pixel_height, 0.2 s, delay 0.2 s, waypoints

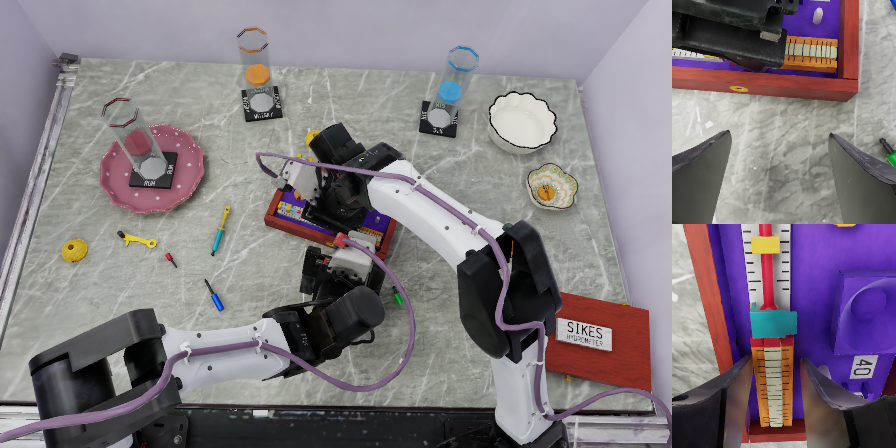R 53 815 353, -26 96 13, 34 -4 94, 35. L 53 796 259, 23 46 86, 97 0 -26, 74. Camera 851, 4 92 40, 100 -5 0

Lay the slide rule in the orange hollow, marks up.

R348219068500500498499 L345270056500501500501
